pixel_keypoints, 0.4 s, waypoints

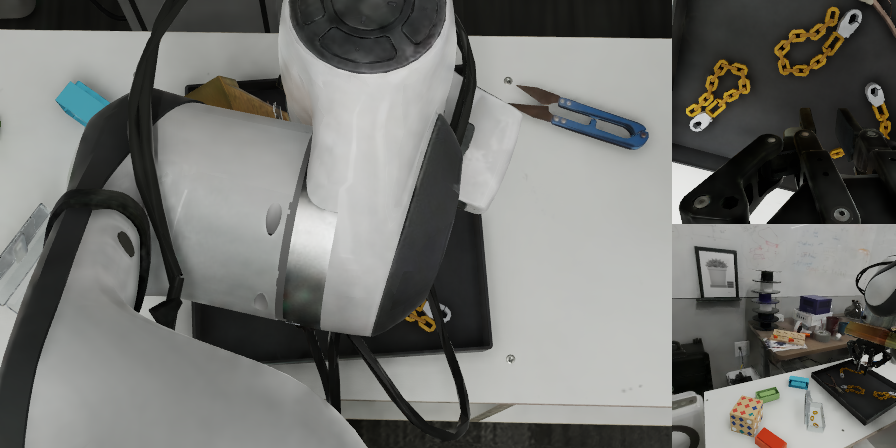R 18 -29 826, 1 20 98, -39 -90 19, 24. Camera 858, -2 -22 -98

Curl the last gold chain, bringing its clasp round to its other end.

R503284529527399524484333524
